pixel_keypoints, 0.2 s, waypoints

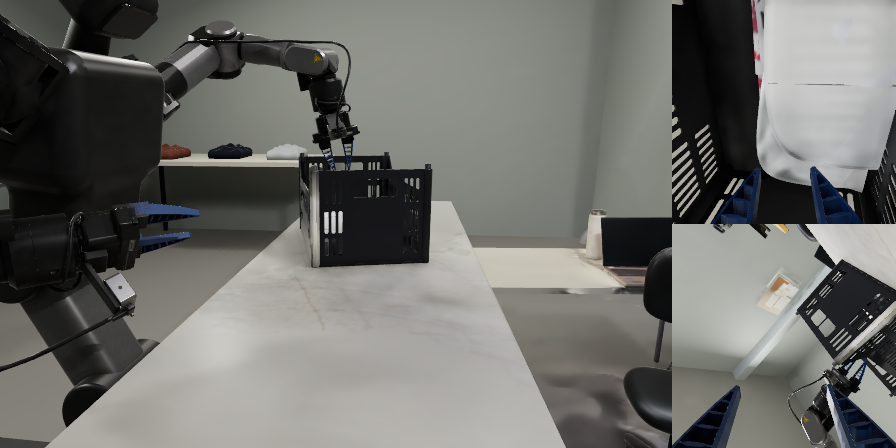R -226 1 738, 83 -15 54, -40 51 76, 60. L 14 -155 1328, 21 95 25, -97 24 -8, 33. Camera 337, 0 -98 -21

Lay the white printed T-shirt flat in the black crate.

R265521500356479497347521502 L490315484493387484517375484
